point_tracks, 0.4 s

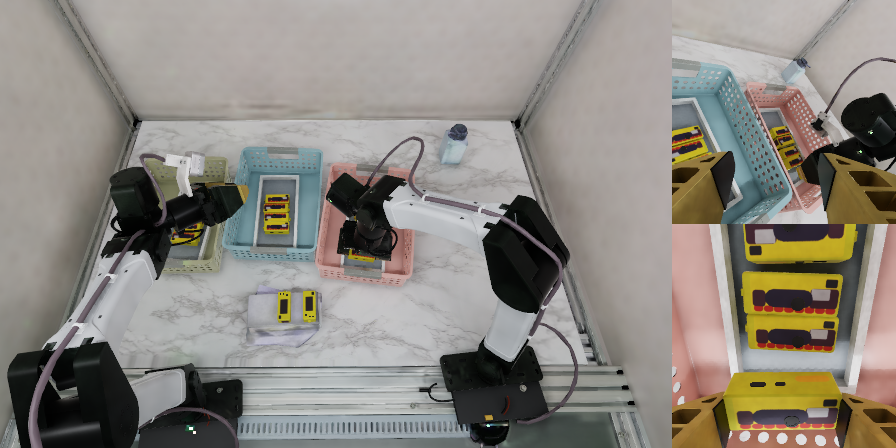R 59 66 884, -7 43 90, 99 14 1, 60. L -188 -67 754, 76 -41 51, 61 14 -78, 50. Camera 856, 1 -51 -86
0: (370.0, 231.1, 0.776)
1: (344.7, 250.7, 0.884)
2: (379.7, 255.5, 0.885)
10: (178.9, 214.2, 0.693)
11: (246.4, 190.6, 0.727)
12: (231.5, 188.0, 0.782)

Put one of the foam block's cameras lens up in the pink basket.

0: (365.6, 236.3, 0.806)
1: (347.7, 259.1, 0.912)
2: (377.3, 262.1, 0.908)
10: (179.0, 214.2, 0.693)
11: (246.4, 190.6, 0.727)
12: (231.5, 187.9, 0.782)
